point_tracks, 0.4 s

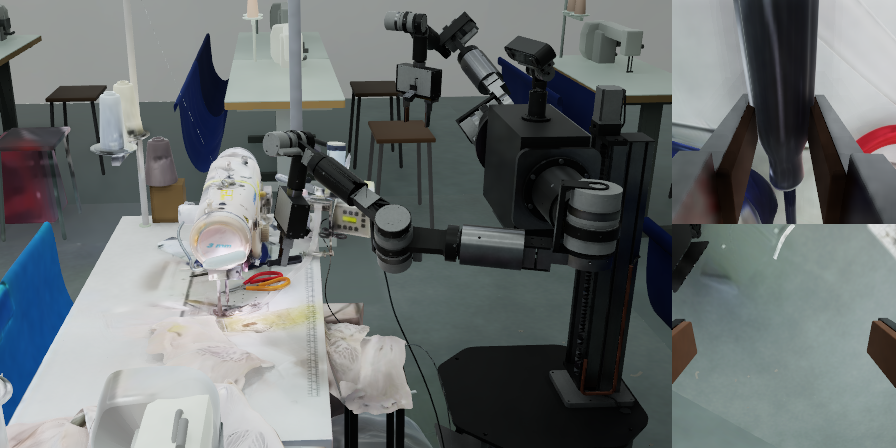R 247 -317 2554, -1 93 37, -70 -27 66, 74. L -129 85 2027, -18 94 30, 28 34 -90, 19. Base. Head 16 36. Camera 830, 0 -93 -36
0: (418.5, 81.4, 2.510)
1: (428.7, 123.2, 2.523)
2: (405.1, 117.4, 2.585)
10: (291.2, 212.4, 1.992)
11: (284.7, 262.1, 2.009)
12: (281.1, 256.0, 2.045)
base: (0.000, 0.000, 0.000)
head: (0.278, 0.620)

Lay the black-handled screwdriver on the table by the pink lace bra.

0: (418.5, 81.4, 2.510)
1: (428.7, 123.2, 2.523)
2: (405.2, 117.4, 2.585)
10: (303.0, 214.9, 1.924)
11: (294.3, 264.6, 1.952)
12: (293.4, 260.0, 1.976)
base: (0.000, 0.000, -0.002)
head: (0.277, 0.621)
